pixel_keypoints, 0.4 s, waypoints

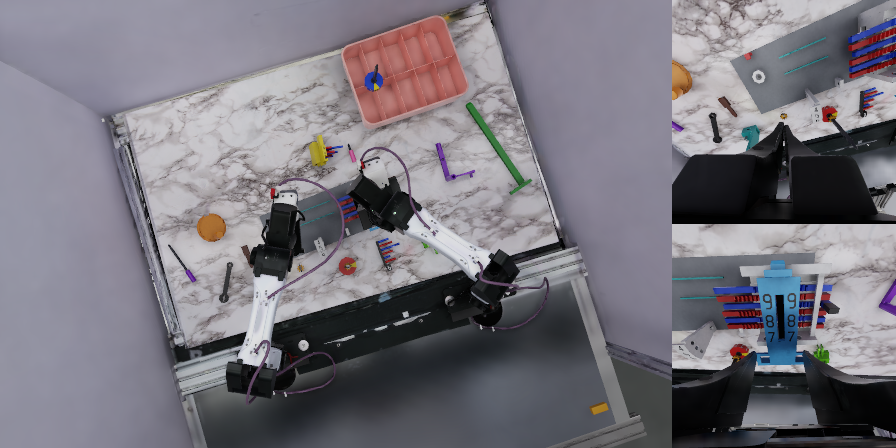R 112 -34 1328, -10 -20 97, 94 -35 3, 68. L -113 39 1304, 7 -29 95, 100 -4 -8, 0. Camera 1462, 0 -5 -100

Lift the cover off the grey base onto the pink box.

R552493509526491509560472508
